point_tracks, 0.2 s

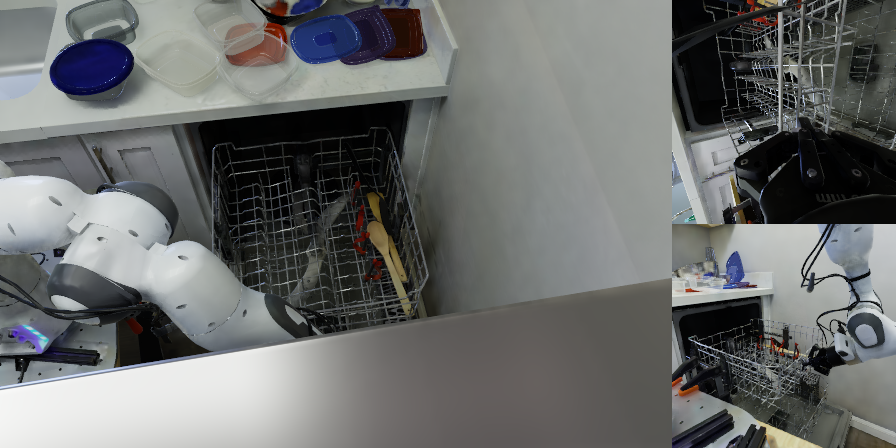R -95 246 1232, -13 -44 89, 8 89 45, 0. Camera 903, 0 -55 -83
0: (298.8, 363.3, 1.125)
1: (295.0, 325.3, 1.228)
2: (296.0, 332.3, 1.237)

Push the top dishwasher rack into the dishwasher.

0: (298.0, 362.9, 1.124)
1: (294.1, 325.1, 1.226)
2: (295.0, 331.9, 1.235)
